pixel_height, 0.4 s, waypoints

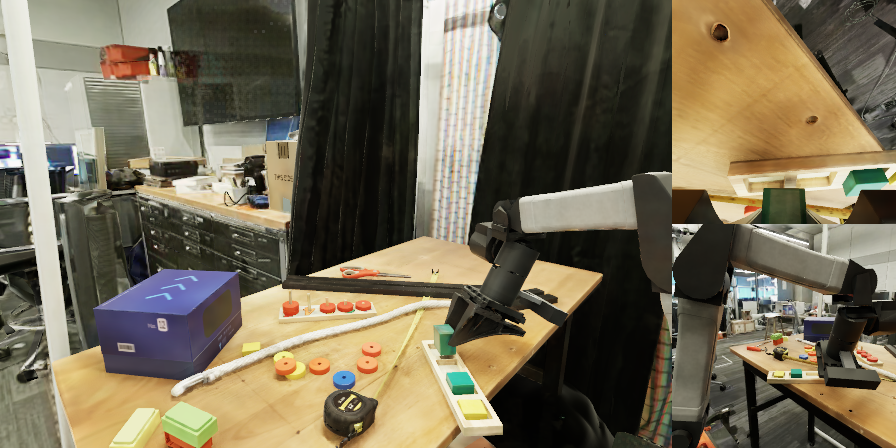R 192 342 580, -43 90 -10, 5 -9 -100, 33. Camera 393, -1 23 97, 100 2 0

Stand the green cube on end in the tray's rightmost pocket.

R448336042498500499487
